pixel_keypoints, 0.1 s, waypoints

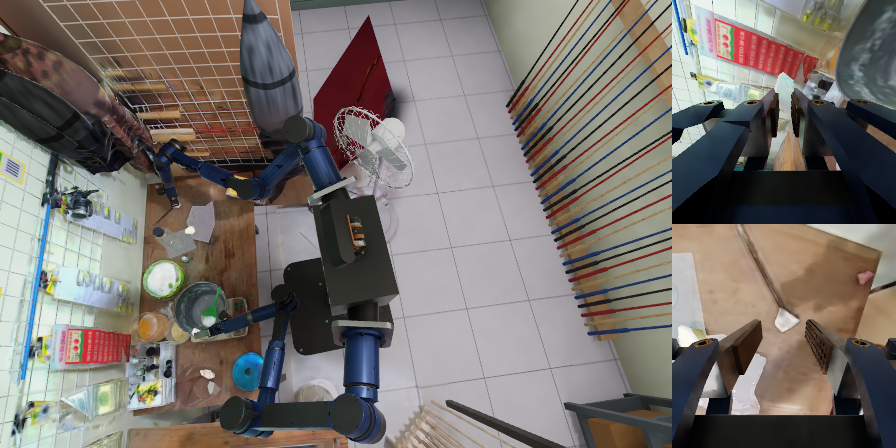R -726 -110 1578, -27 37 89, -36 -90 26, 45. L -465 377 1205, -95 32 4, 5 2 100, 11. Camera 1516, 0 -34 -94

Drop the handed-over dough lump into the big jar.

R335445500341475499338452501 L393669496362692486360695494
